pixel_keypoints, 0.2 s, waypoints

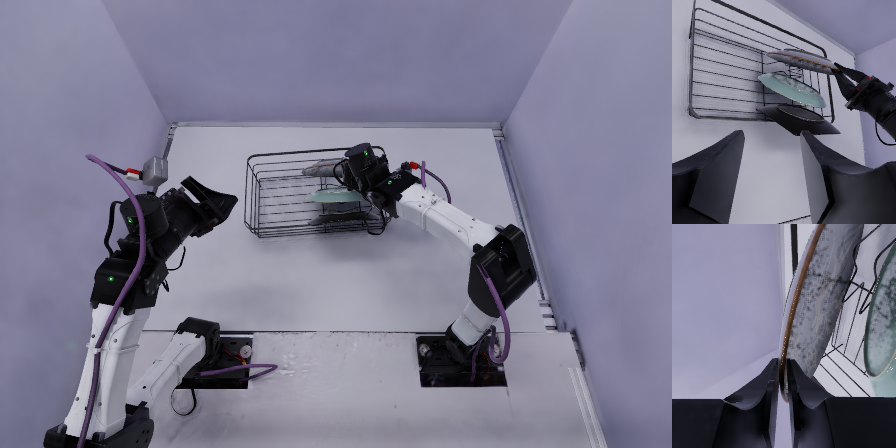R 29 -153 930, -8 -43 90, -1 90 43, 5. L -231 -43 752, 28 -62 73, 76 -32 -56, 45. Camera 962, 0 -49 -87

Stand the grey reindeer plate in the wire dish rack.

R518439506513411509512421505 L354526500396461502379475497
